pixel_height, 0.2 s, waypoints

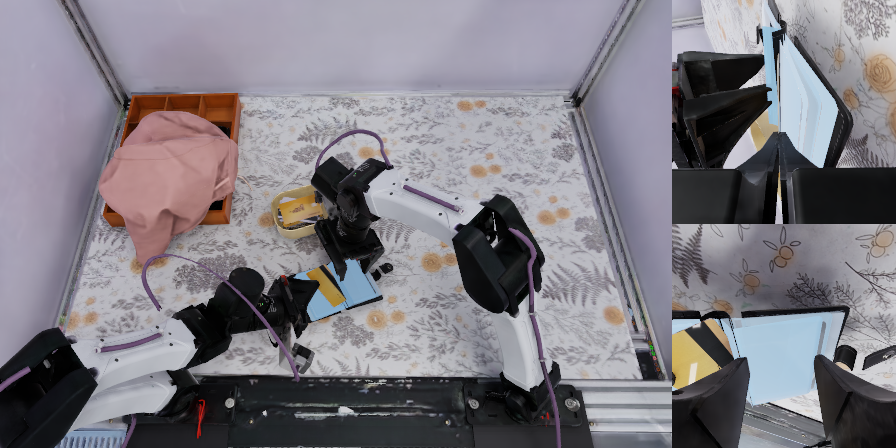R 14 905 416, -17 98 -4, 88 18 43, 49. L -56 884 368, 83 47 30, -41 88 -23, 0. Camera 964, -1 87 50, 100 2 0

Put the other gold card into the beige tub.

R357267054500502496458 L323285074502499500499
